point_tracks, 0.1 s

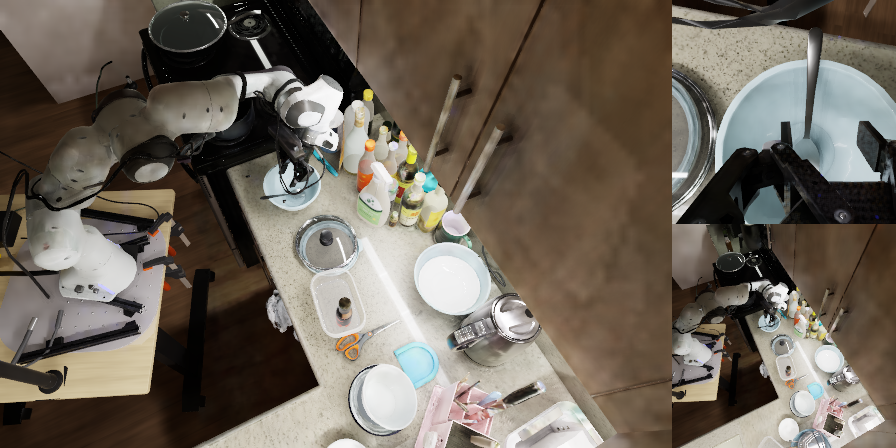R -151 -142 1341, -42 67 62, -61 -71 36, 56. Camera 1185, 2 -47 -88
0: (301.8, 148.6, 1.267)
1: (294.6, 186.8, 1.327)
2: (280.8, 170.5, 1.354)

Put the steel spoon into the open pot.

0: (301.8, 148.7, 1.267)
1: (294.3, 186.5, 1.328)
2: (281.0, 170.8, 1.354)
